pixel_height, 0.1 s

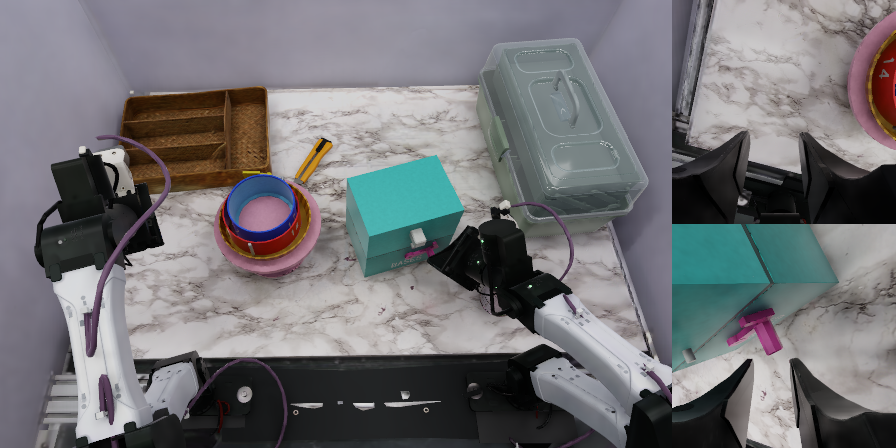R 200 873 396, -34 65 68, 77 61 -20, 28. L -336 704 370, -18 77 61, 96 0 28, 39. Camera 956, -1 88 48, 100 1 0

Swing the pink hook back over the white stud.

R437253086502502504499 L138234253500500500501
